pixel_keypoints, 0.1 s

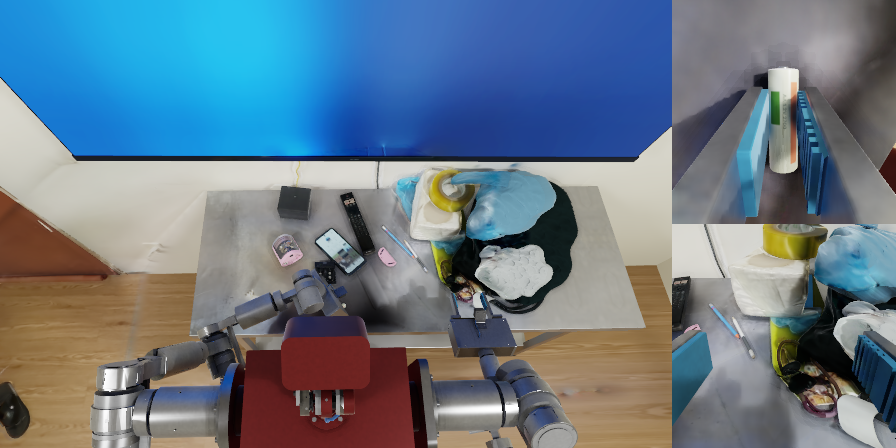R 360 204 1155, -3 -66 75, 100 -2 2, 74. L 8 258 1313, 31 42 85, 50 69 -52, 13. Camera 1311, 1 -44 -90

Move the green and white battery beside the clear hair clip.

R643668500 L490608502504628504501620499
